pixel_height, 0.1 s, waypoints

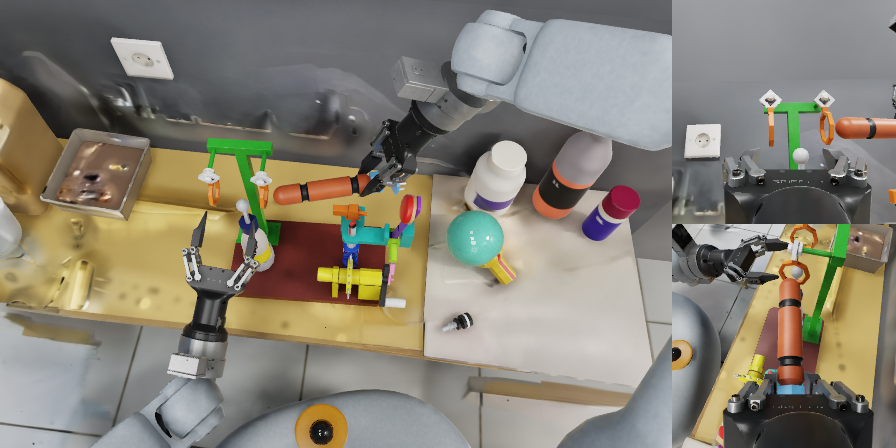R 43 722 447, -49 87 -9, -17 0 99, 32. L -172 754 400, 18 -34 92, 98 4 -17, 77. Camera 991, 0 89 46, 100 0 0

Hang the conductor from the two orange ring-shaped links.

R357195270500518500468 L232203246500500500501
